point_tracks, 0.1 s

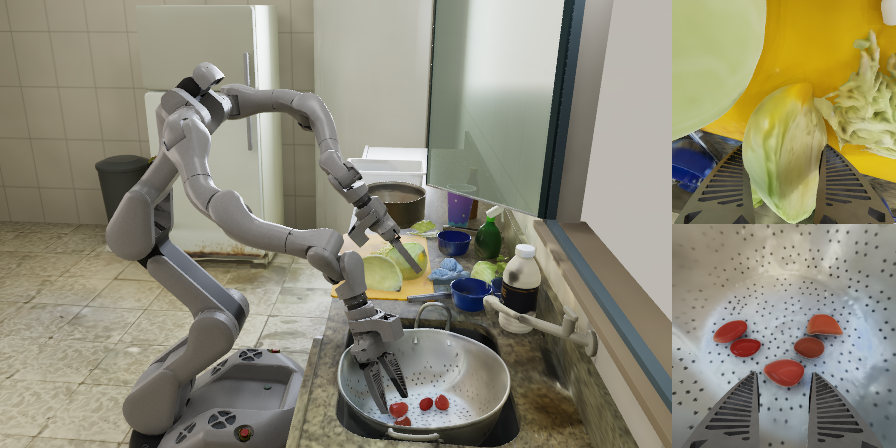R 135 415 1396, 35 94 3, -65 26 -72, 69. L 228 121 1772, 61 75 23, -15 -18 97, 99. Camera 920, 0 -94 -34
0: (375.7, 352.7, 1.392)
1: (404.0, 391.3, 1.427)
2: (382.3, 409.2, 1.364)
10: (388.3, 234.5, 1.744)
11: (406.8, 259.7, 1.830)
12: (417.7, 269.6, 1.714)

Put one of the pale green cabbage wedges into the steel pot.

0: (375.3, 353.0, 1.391)
1: (403.7, 391.4, 1.427)
2: (381.6, 409.6, 1.362)
10: (386.7, 235.2, 1.747)
11: (406.4, 262.2, 1.814)
12: (413.5, 268.9, 1.738)
